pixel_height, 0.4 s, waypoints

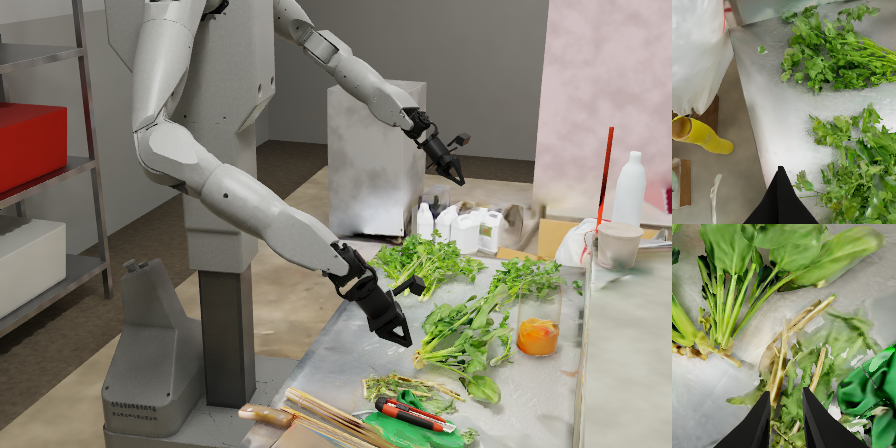R 142 778 1435, 60 80 6, 7 2 -100, 20. L 358 659 2159, 60 70 -38, -55 1 -84, 0. Base. Head -17 66. Camera 893, 0 34 94, 100 0 0

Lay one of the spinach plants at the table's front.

R400330114501468495501 L461182233500500500500
